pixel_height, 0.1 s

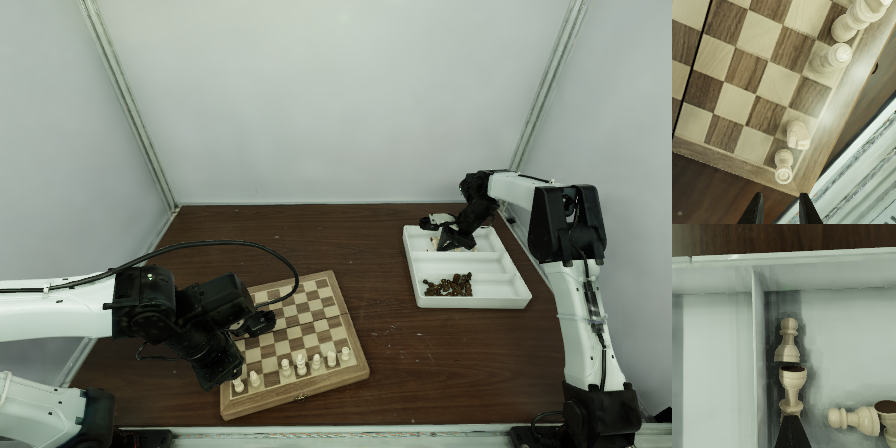R 293 626 655, -46 89 0, 4 2 100, 0. L -189 557 279, 18 97 14, 62 0 -79, 22. Camera 656, 0 63 78, 100 1 0

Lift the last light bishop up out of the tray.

R439249034501499500500 L233369099
